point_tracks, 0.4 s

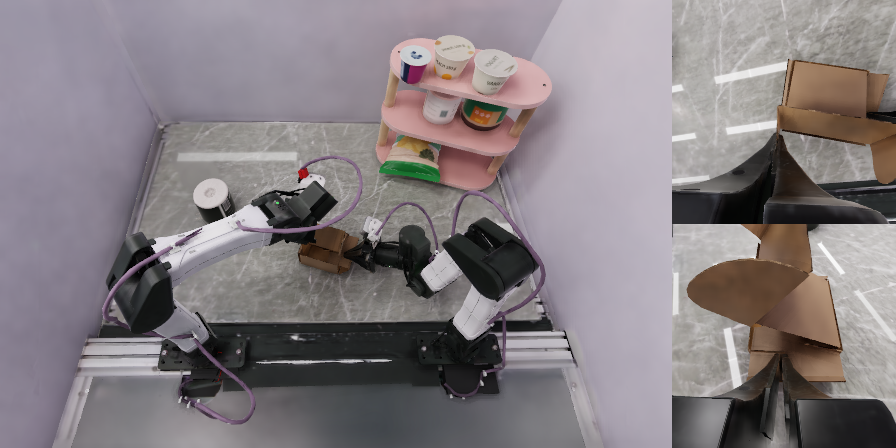R 30 78 972, -94 -16 31, 30 -82 48, 6. L -85 18 906, 1 -10 99, 98 20 1, 0. Camera 949, 3 -51 -86
0: (392.5, 262.6, 0.935)
1: (346.1, 257.9, 0.966)
2: (348.9, 249.4, 0.978)
10: (295.3, 238.3, 0.786)
11: (305.2, 232.2, 0.906)
12: (297.0, 230.5, 0.906)

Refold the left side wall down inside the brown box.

0: (392.3, 261.8, 0.935)
1: (345.9, 257.4, 0.965)
2: (348.7, 249.0, 0.978)
10: (294.6, 203.0, 0.778)
11: (312.1, 201.3, 0.894)
12: (304.3, 199.4, 0.897)
